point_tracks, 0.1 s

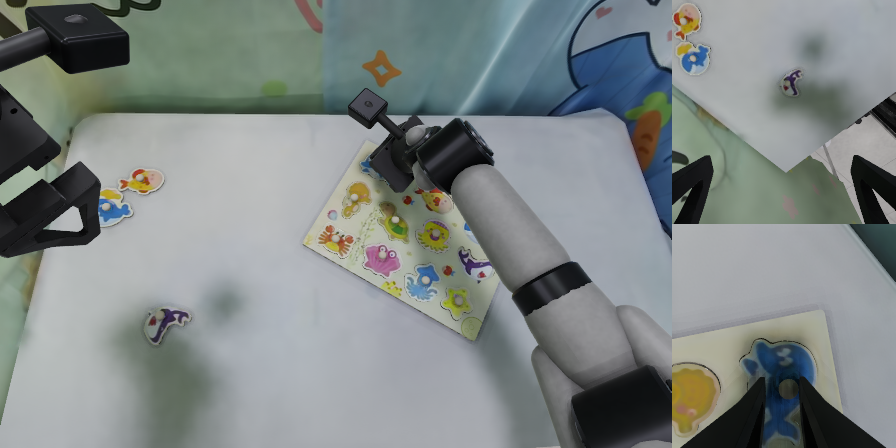R 76 -102 673, -32 1 95, 65 -73 22, 21. L -220 -22 310, -3 39 92, 75 62 -23, 89. Camera 607, 6 -38 -93
0: (418.8, 149.8, 0.560)
1: (373.9, 171.4, 0.669)
2: (389.2, 154.3, 0.678)
10: (-104.5, 83.7, 0.199)
11: (91.4, 239.5, 0.297)
12: (7.4, 153.8, 0.323)

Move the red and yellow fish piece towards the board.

0: (427.8, 144.7, 0.539)
1: (378.5, 172.4, 0.646)
2: (395.1, 150.7, 0.657)
